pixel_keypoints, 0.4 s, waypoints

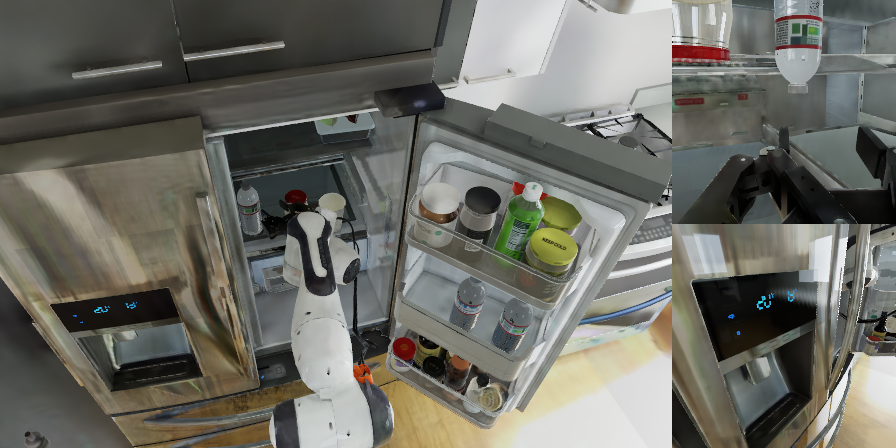R -174 -42 1431, -62 -45 64, -78 46 -44, 56. Camera 1235, 0 -69 -73

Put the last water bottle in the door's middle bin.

R437474571423438561404454564
